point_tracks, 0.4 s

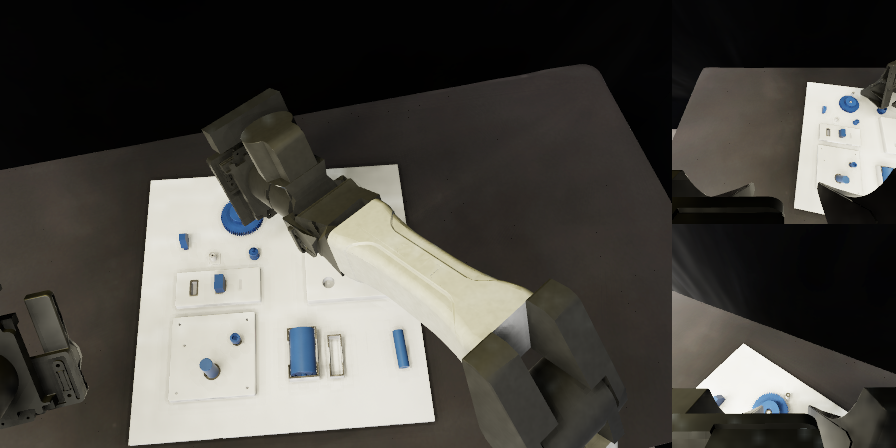R -111 -53 771, -53 -34 78, 78 -56 28, 52. L -289 137 541, -18 -30 94, 97 -21 12, 74. Camera 754, -1 -45 -89
0: (296.0, 214.2, 0.677)
1: (232.8, 199.9, 0.761)
2: (276.0, 171.2, 0.781)
10: (-15.7, 451.8, 0.429)
11: (84.6, 355.2, 0.547)
12: (-16.7, 379.2, 0.536)

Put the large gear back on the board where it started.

0: (277.1, 226.0, 0.699)
1: (217.0, 216.4, 0.783)
2: (257.8, 186.5, 0.804)
10: (-15.7, 451.9, 0.429)
11: (84.6, 355.3, 0.547)
12: (-16.7, 379.4, 0.536)
